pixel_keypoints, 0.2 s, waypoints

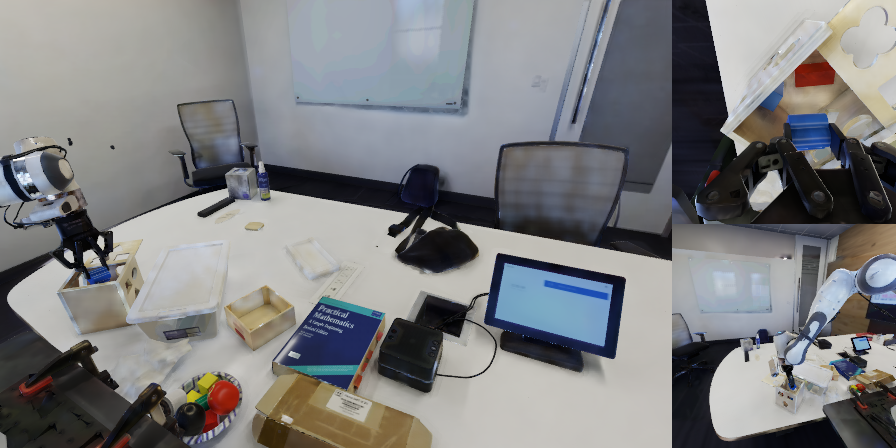R -636 125 884, 19 93 32, 53 -37 76, 42. Camera 647, -3 -89 -46

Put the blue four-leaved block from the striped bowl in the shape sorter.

R251526519265589539274582505
